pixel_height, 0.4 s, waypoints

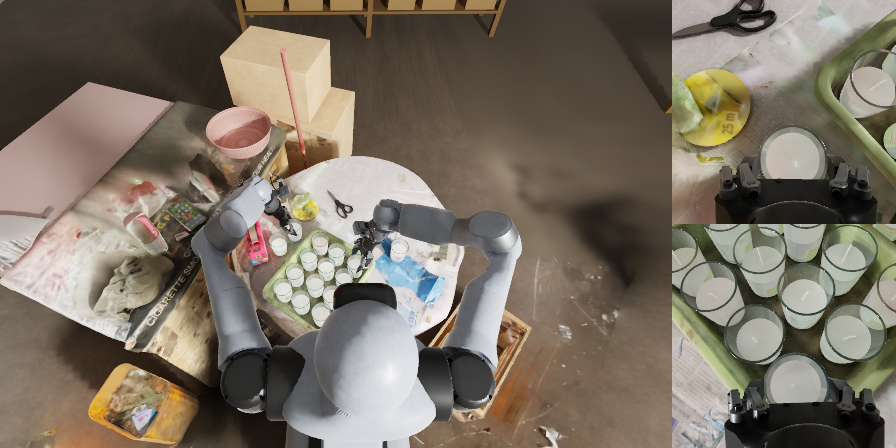R 66 1182 632, -33 94 -8, -24 0 97, 68. L -180 1194 803, 33 94 10, 30 0 -95, 70. Camera 1261, 0 82 57, 100 1 0

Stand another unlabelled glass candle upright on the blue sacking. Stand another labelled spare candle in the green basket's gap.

R361250185500501500488 L295212190500501500487
